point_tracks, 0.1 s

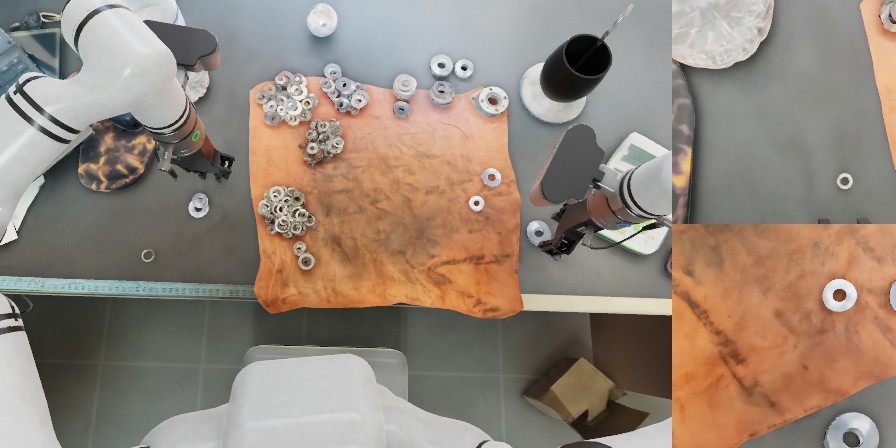R 325 11 704, -2 22 98, 49 -85 20, 45. L -188 -77 713, -2 22 97, 98 18 -2, 21. Camera 716, 2 -22 -98
0: (600.0, 211.5, 0.587)
1: (545.4, 250.1, 0.698)
2: (562.7, 212.9, 0.711)
10: (188.8, 141.8, 0.596)
11: (224.5, 175.6, 0.712)
12: (197.8, 170.8, 0.713)

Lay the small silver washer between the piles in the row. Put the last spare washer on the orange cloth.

0: (590.5, 209.9, 0.595)
1: (537.8, 248.8, 0.705)
2: (555.3, 211.2, 0.718)
10: (196.4, 132.9, 0.604)
11: (229.7, 169.3, 0.720)
12: (204.8, 161.4, 0.722)
